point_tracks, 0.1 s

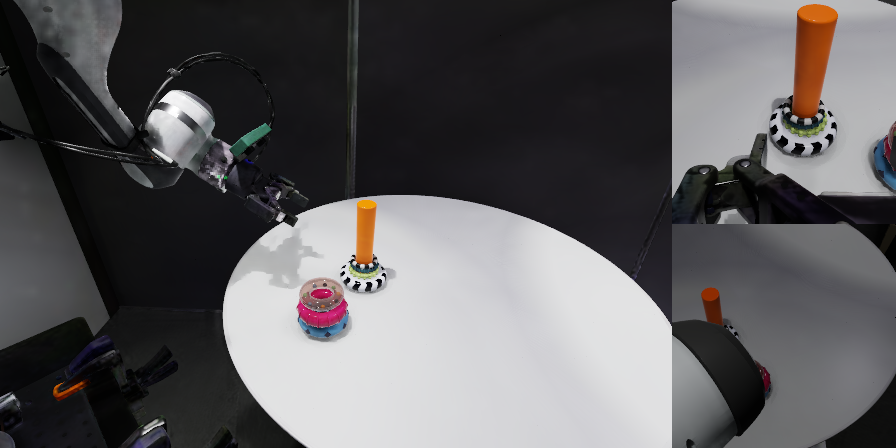R -71 -24 751, 86 50 11, -16 47 -87, 88. Camera 500, -1 -88 -48
0: (252.2, 183.7, 0.737)
1: (308.3, 202.0, 0.797)
2: (295.8, 224.8, 0.704)

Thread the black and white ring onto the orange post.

done
